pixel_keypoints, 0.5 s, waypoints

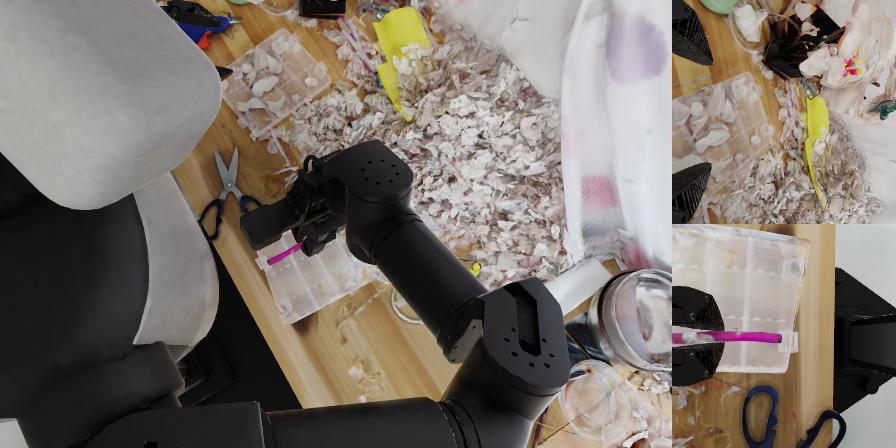R -58 33 947, -22 37 90, -52 -83 21, 11. L -186 -307 958, 79 -5 61, 26 93 -26, 92. Camera 943, 0 -25 -97

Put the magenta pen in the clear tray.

R480486488473542488460512490
